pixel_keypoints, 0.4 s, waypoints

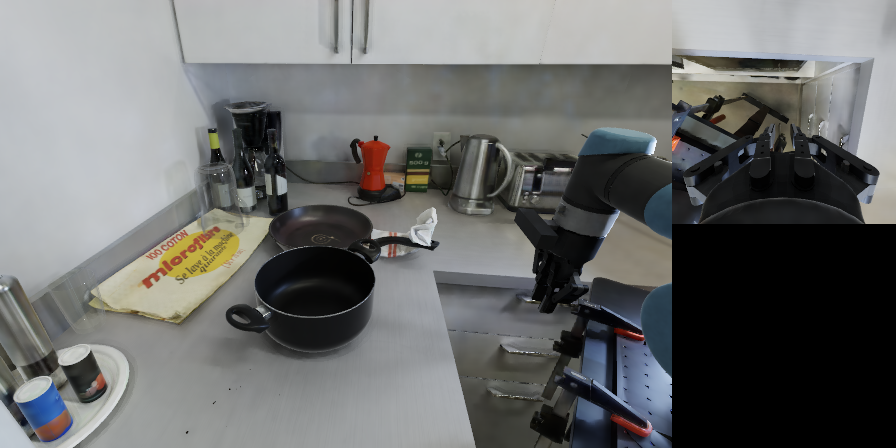R 382 136 596, -5 87 49, 11 -49 87, 26. Camera 921, 0 -90 -45

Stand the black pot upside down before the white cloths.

R652465556646553571644534555
